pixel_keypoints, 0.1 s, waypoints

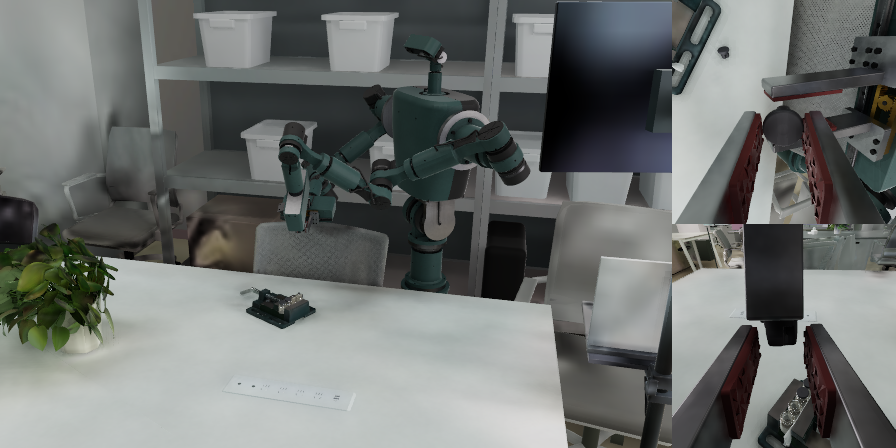R -94 12 1827, -12 53 -84, -99 -4 11, 19. L -94 -1 1803, 7 59 81, 9 -81 58, 18. Camera 870, 0 -94 -34

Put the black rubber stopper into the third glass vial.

R473474500475507500459506500 L461459500467493499465506501
